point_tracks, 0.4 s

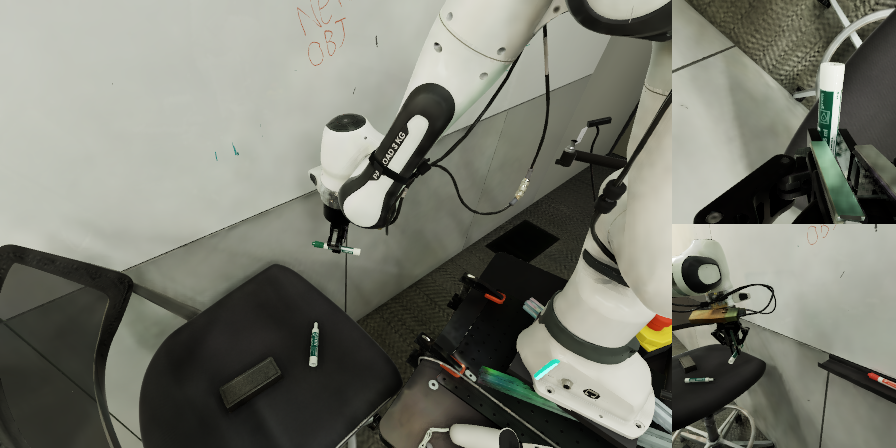R 4 54 844, -4 67 74, -21 72 -67, 16. Camera 653, 0 -75 -67
0: (340.1, 212.1, 0.756)
1: (339.0, 240.4, 0.856)
2: (336.0, 251.4, 0.832)

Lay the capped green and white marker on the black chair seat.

0: (303.5, 253.3, 0.680)
1: (308.6, 283.3, 0.773)
2: (303.9, 289.9, 0.761)
